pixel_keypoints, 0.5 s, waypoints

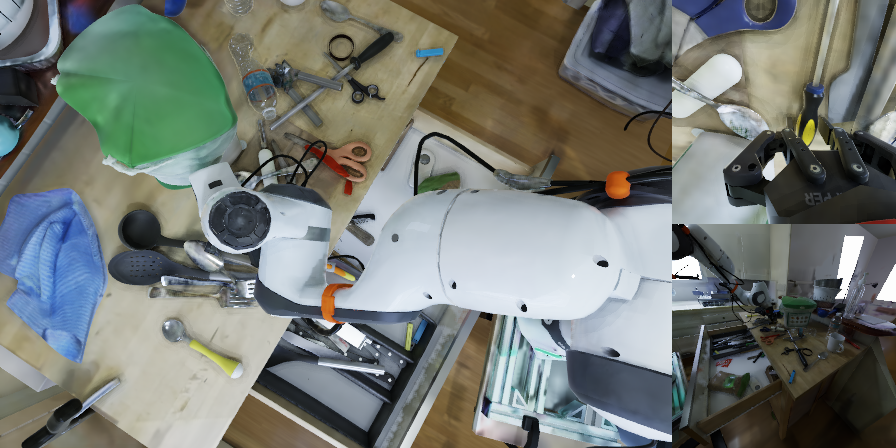R -230 -10 746, -35 -2 94, -37 92 -11, 41. Camera 754, 0 -13 -99

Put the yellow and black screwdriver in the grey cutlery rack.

R392492497391484495386499501
